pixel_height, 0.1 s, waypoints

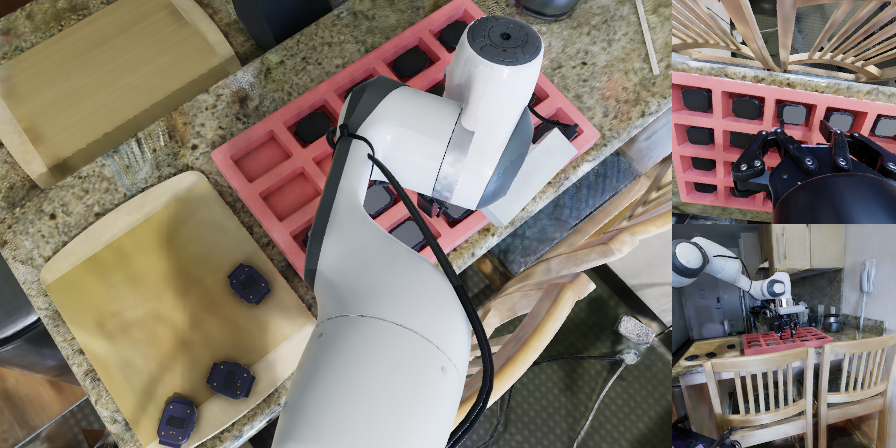R 171 789 343, 4 100 -3, -72 1 -69, 65. Camera 848, 0 94 35, 100 0 0

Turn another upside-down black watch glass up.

R427207074488477488499
